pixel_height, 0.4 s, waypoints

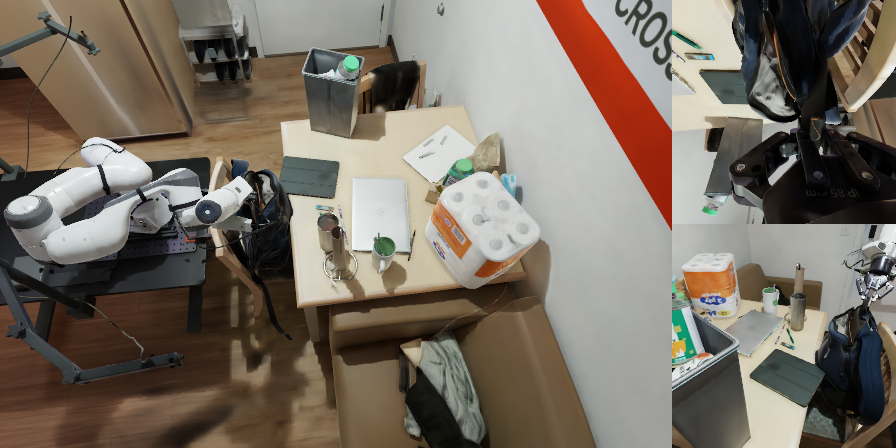R -320 1252 784, 9 74 67, -99 1 12, 15. Camera 1504, 0 89 46, 100 -1 0

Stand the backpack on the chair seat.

R252194194494476501485
